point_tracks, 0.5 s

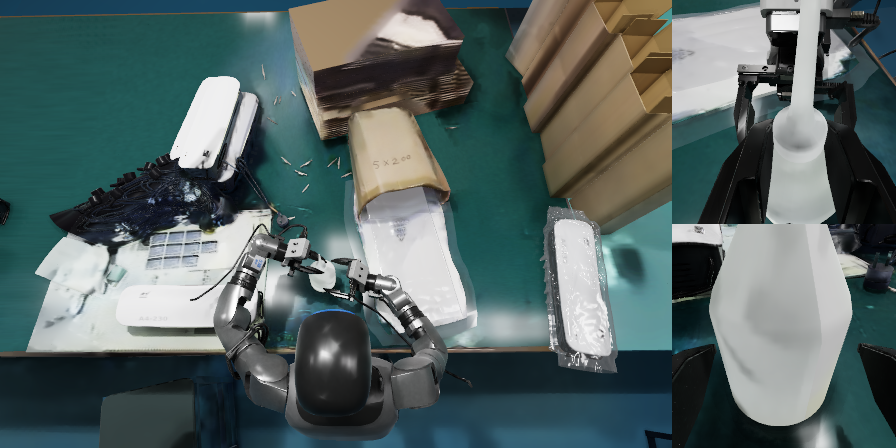R -14 146 974, -95 -13 29, 25 -87 42, 81. L -39 113 913, 89 35 28, -21 88 -42, 26. Camera 1007, -1 -42 -91
0: (372.4, 283.1, 0.939)
1: (326.4, 292.4, 0.952)
2: (335.5, 259.1, 0.995)
10: (279.3, 251.5, 0.879)
11: (319.5, 274.5, 0.903)
12: (323.5, 258.4, 0.923)

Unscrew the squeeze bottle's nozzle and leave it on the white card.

0: (362.7, 282.6, 0.950)
1: (317.7, 292.0, 0.965)
2: (326.6, 259.6, 1.007)
10: (279.4, 251.5, 0.880)
11: (320.7, 269.8, 0.909)
12: (322.4, 262.9, 0.918)
